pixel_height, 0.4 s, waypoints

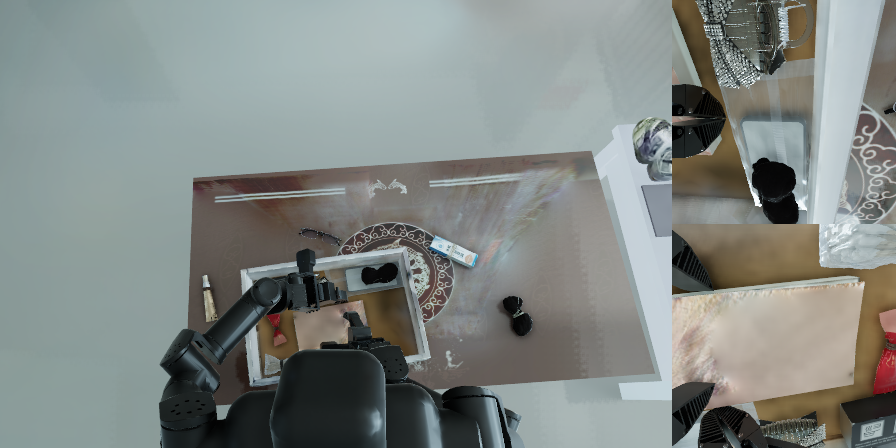R 13 1448 184, -28 89 36, -3 -39 92, 84. L 3 1431 279, 54 84 8, 83 -55 12, 0. Camera 1470, -1 94 34, 100 1 0

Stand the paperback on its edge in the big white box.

R347326026501500500501 L344300037500500500500
